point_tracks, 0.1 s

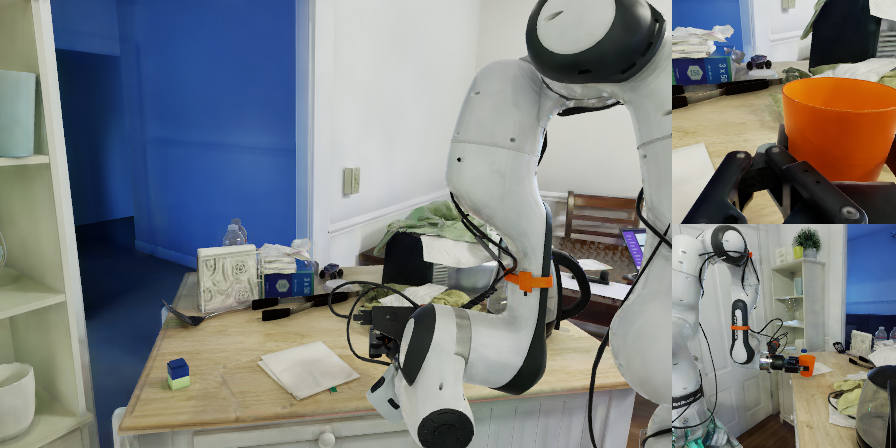R 126 209 897, -3 -13 99, 100 2 3, 68. Camera 493, 2 -98 -22
0: (412.3, 357.2, 0.778)
1: (378.1, 331.1, 0.895)
2: (423.0, 331.7, 0.898)

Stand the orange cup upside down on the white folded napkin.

0: (420.0, 351.0, 0.768)
1: (395.9, 323.6, 0.886)
2: (420.6, 323.8, 0.887)
